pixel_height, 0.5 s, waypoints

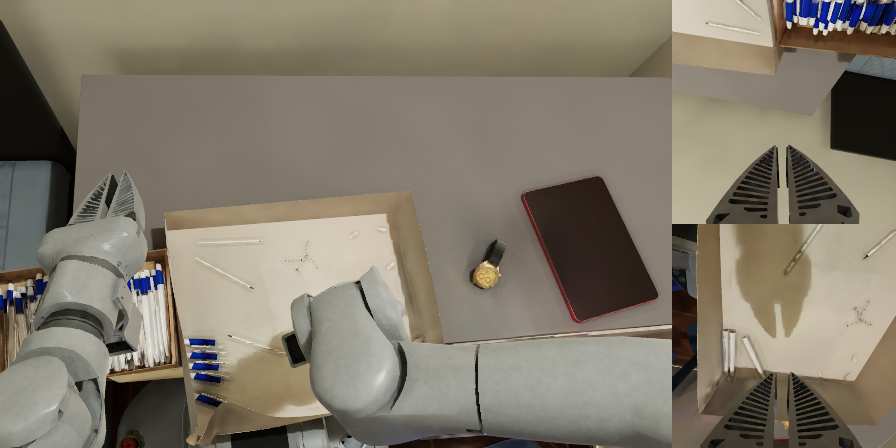R 186 778 162, 32 93 19, -37 -7 93, 15. L -171 667 302, -5 51 86, -96 21 -19, 11. Camera 881, 14 92 37, 99 -15 0

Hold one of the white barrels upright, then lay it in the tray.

R406351049494471495501 L102188221495519521501
